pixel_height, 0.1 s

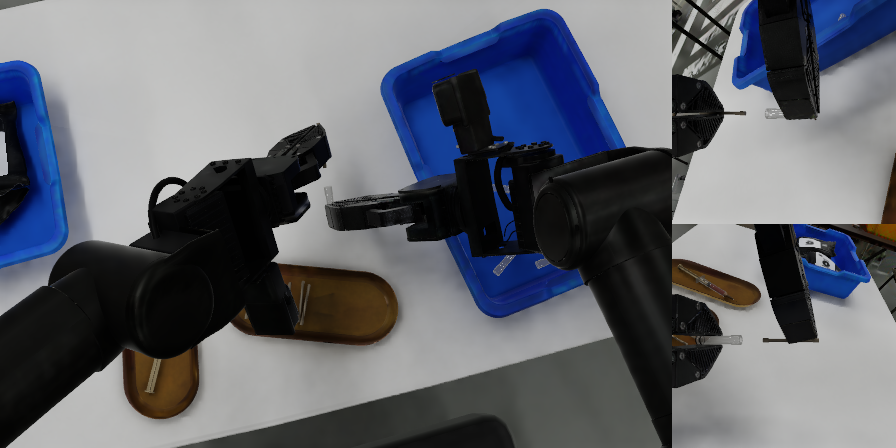R 4 914 188, -75 66 7, 63 67 39, 8. L -23 877 262, 36 72 60, -91 42 3, 2. Camera 1021, 0 98 19, 100 0 0

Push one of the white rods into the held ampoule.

R340214107500500500492 L315143143500500500498
